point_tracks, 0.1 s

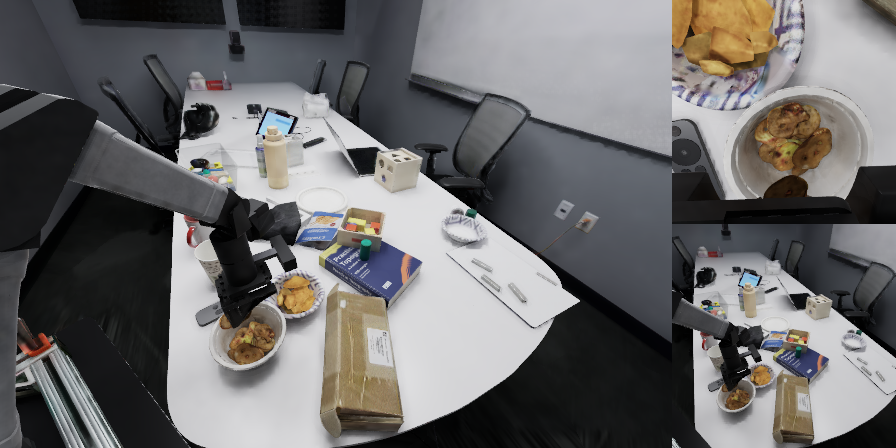R -212 188 544, 7 83 55, 48 46 -75, 38. Camera 580, 4 -80 -59
0: (213.6, 273.0, 0.477)
1: (230.1, 306.0, 0.565)
2: (235.3, 326.2, 0.522)

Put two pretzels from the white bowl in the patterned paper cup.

0: (213.4, 272.0, 0.477)
1: (230.3, 305.3, 0.564)
2: (235.4, 324.6, 0.523)
